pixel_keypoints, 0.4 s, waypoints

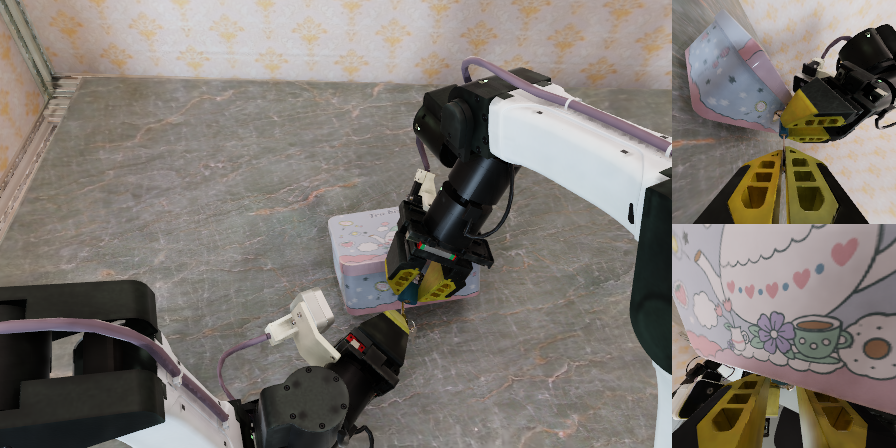R 86 73 690, -38 77 52, 93 31 21, 23. L 63 109 669, 56 -58 60, 35 -49 -80, 1. Camera 697, -2 -62 -78

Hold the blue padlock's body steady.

R626473500567592504583599497 L498766505563644506557652501
